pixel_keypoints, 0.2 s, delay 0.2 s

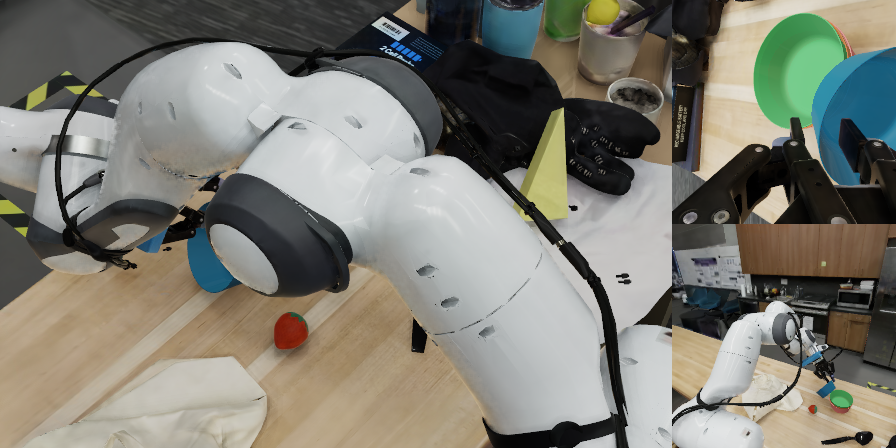R -147 -24 1401, 67 20 71, -39 91 12, 33. Camera 1157, 0 -65 -76

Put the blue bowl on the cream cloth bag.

R314443500391462501384484498
